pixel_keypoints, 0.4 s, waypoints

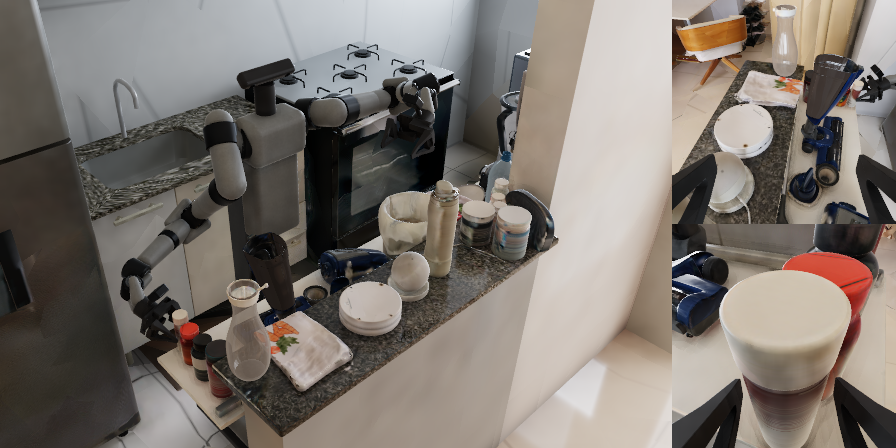R -407 285 1753, 84 51 -16, -44 50 -75, 55. L 161 -193 1717, -58 70 -42, -79 -35 51, 89. Camera 1284, 0 -83 -56

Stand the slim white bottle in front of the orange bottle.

R302608494349629495328659492 L586344500544378501581399499
